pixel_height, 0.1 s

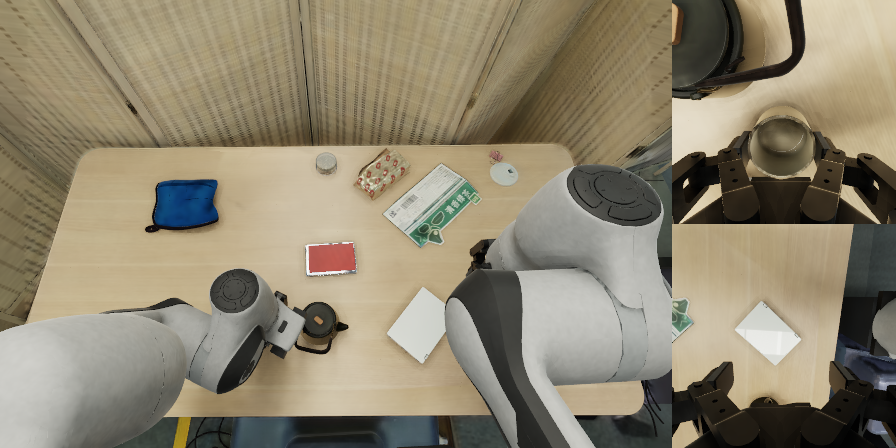R 221 594 141, 0 100 -4, 7 -4 -100, 85. L -149 861 147, 0 100 0, -45 0 -89, 53. Camera 895, -1 90 43, 100 1 0

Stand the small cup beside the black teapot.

L271330034500500500532
